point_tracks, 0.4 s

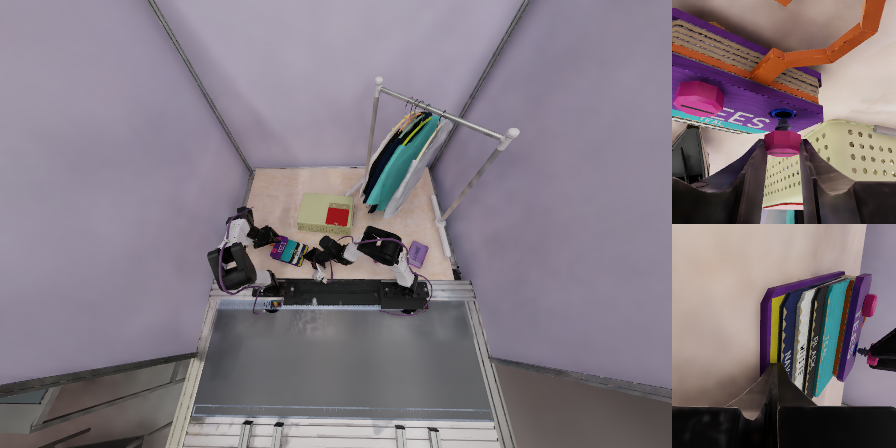R -153 168 988, -86 38 33, -49 -49 -72, 0. L -294 75 977, 25 37 89, -31 -85 44, 23. Camera 962, -3 -47 -88
0: (325.8, 249.3, 0.948)
1: (306.7, 258.2, 0.995)
2: (304.4, 256.7, 0.981)
10: (262.8, 230.9, 0.869)
11: (276.2, 235.3, 0.986)
12: (277.7, 242.9, 0.967)

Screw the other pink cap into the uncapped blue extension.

0: (325.7, 249.6, 0.948)
1: (307.1, 258.5, 0.997)
2: (304.6, 257.0, 0.983)
10: (262.9, 231.2, 0.873)
11: (276.5, 237.0, 0.986)
12: (277.4, 241.8, 0.974)
